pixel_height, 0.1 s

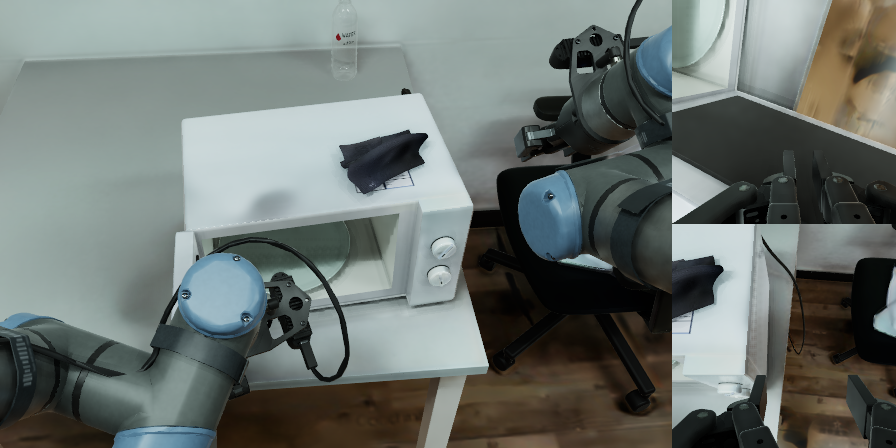R 287 575 679, -11 82 56, 98 1 18, 57. L -147 735 456, -15 92 37, 35 40 -85, 14. Camera 961, 0 73 69, 100 0 0

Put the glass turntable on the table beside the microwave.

R546151387500500500499 L260344216513495506499
